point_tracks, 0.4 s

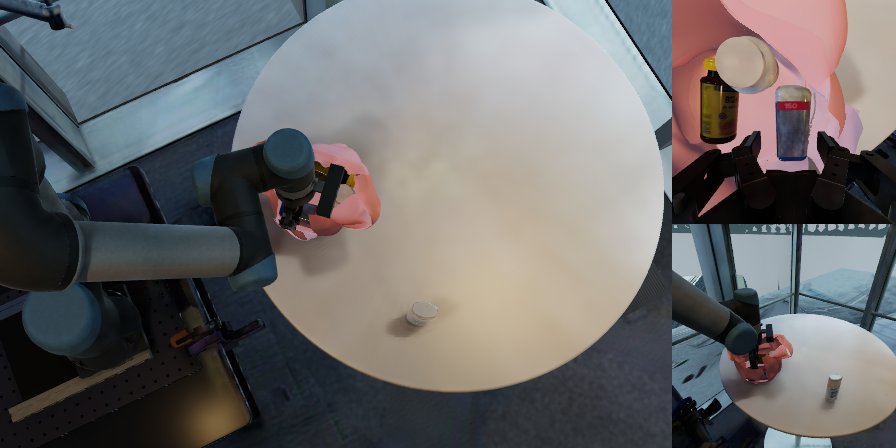R -72 -38 1363, 0 26 97, -28 93 -25, 60. Camera 1395, 0 -25 -97
0: (295.5, 185.2, 1.247)
1: (305.1, 185.4, 1.373)
2: (293.1, 223.5, 1.353)

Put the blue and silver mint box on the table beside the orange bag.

0: (295.9, 188.4, 1.252)
1: (305.6, 188.6, 1.377)
2: (293.6, 226.4, 1.358)
